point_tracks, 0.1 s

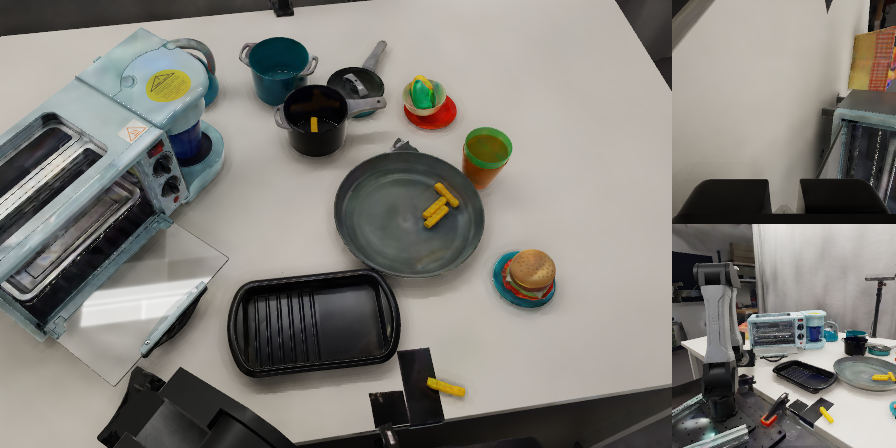R -280 212 809, -74 -17 66, -38 -70 -61, 0. Camera 830, 1 -52 -86
0: (186.8, 404.6, 0.730)
1: (143.5, 376.7, 0.815)
2: (135.3, 369.2, 0.803)

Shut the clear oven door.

0: (183.2, 400.4, 0.732)
1: (140.5, 372.0, 0.817)
2: (132.1, 364.6, 0.805)
